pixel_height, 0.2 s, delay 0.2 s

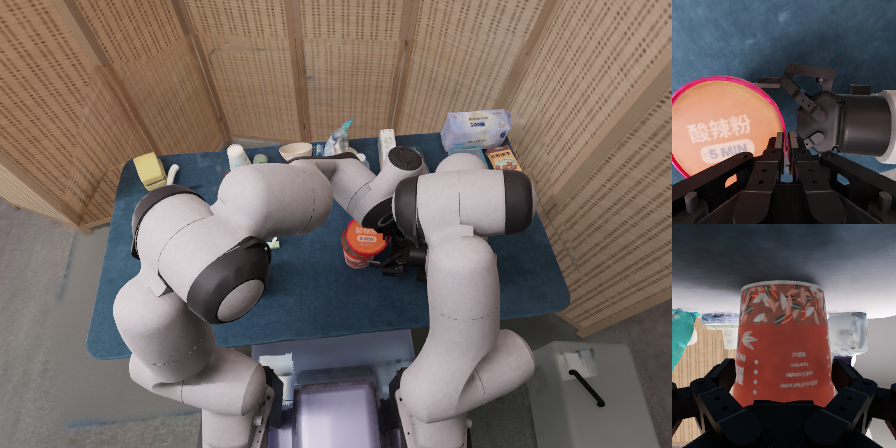R 98 1041 504, -95 20 26, -27 -2 -96, 85. L 133 946 494, 1 100 -1, 97 -1 -25, 4. Camera 1117, -1 87 49, 100 1 0

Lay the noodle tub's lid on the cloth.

R375249080502499500500 L386237173501501501496
